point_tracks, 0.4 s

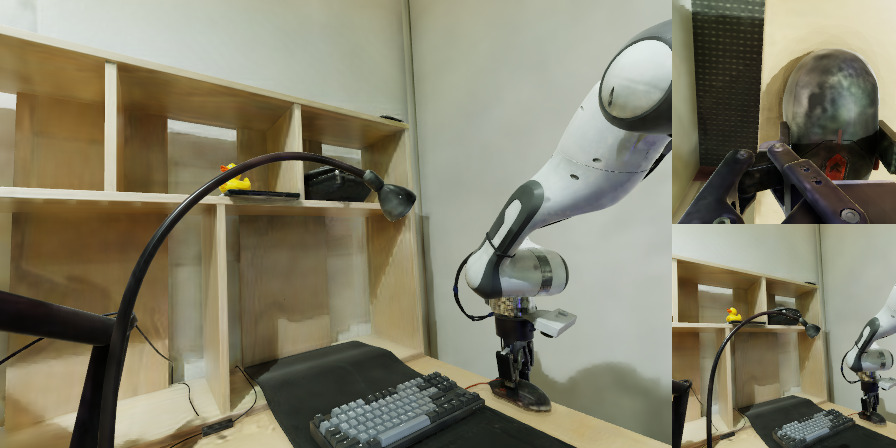R 411 371 667, 4 100 -7, -79 -1 -62, 62. Camera 370, -5 -100 7
0: (514.5, 334.4, 0.676)
1: (526.0, 383.3, 0.692)
2: (511.3, 395.3, 0.642)

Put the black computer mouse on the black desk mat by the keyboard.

0: (526.5, 334.1, 0.655)
1: (538.7, 388.8, 0.652)
2: (523.7, 392.2, 0.641)
